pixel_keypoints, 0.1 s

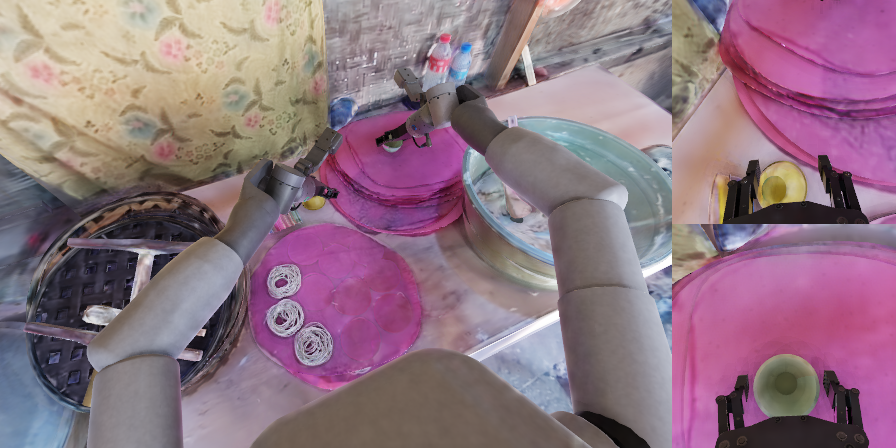R 155 -232 939, -25 3 97, 93 -25 25, 72. L -33 -97 853, 26 -14 96, 85 50 -16, 57. Camera 711, 0 -56 -83

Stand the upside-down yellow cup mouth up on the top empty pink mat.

R576355500540380499571370501 L472450521502459517474434518
